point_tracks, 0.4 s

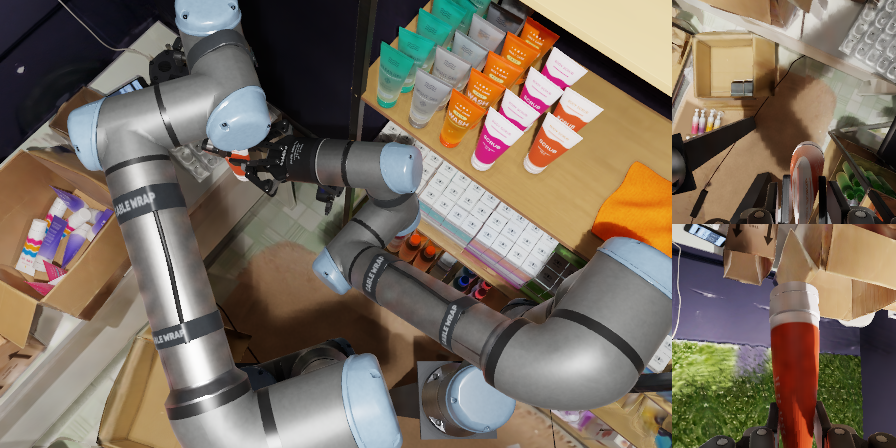R -170 -122 993, -90 -12 41, -23 94 -24, 26. L -181 -139 948, -10 37 92, 24 -89 38, 37. Camera 1463, 1 -31 -95
0: (299.4, 159.7, 0.943)
1: (243.1, 142.8, 0.998)
2: (235.8, 166.9, 0.987)
10: (221.4, 100.3, 0.837)
11: (233.2, 127.4, 0.959)
12: (222.6, 155.5, 0.937)

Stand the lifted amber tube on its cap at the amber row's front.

0: (364.4, 167.7, 0.892)
1: (297.5, 160.5, 0.941)
2: (295.1, 171.7, 0.935)
10: (150.9, 75.9, 0.821)
11: (177.3, 94.3, 0.952)
12: (154.0, 147.9, 0.911)
